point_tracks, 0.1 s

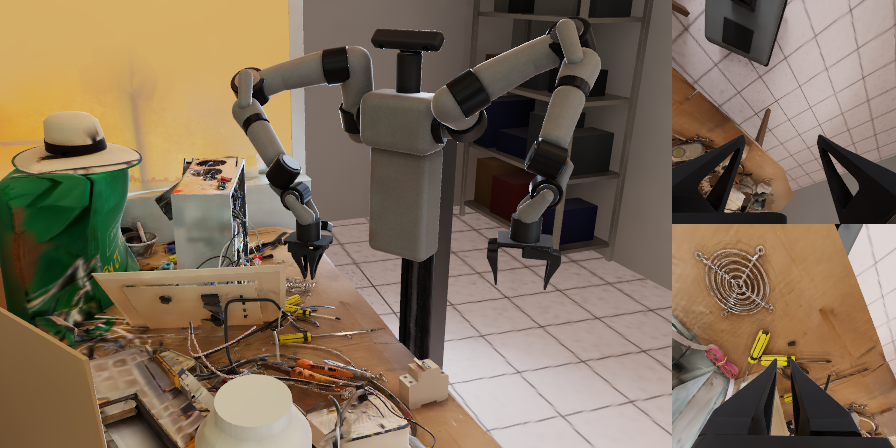R -63 117 1515, 0 94 33, 95 11 -31, 16. L 363 112 1276, 0 94 34, 97 8 -24, 89. Base. Camera 713, 0 -94 -34
0: (308.4, 225.7, 1.476)
1: (302.0, 273.1, 1.521)
2: (316.3, 275.1, 1.510)
10: (526.4, 223.8, 1.235)
11: (549.4, 284.0, 1.263)
12: (492.1, 278.2, 1.289)
base: (0.000, 0.000, 0.000)

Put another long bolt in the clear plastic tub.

0: (319.2, 233.3, 1.441)
1: (309.9, 282.2, 1.483)
2: (328.6, 283.4, 1.477)
10: (526.5, 223.7, 1.235)
11: (549.4, 283.9, 1.263)
12: (492.0, 278.1, 1.289)
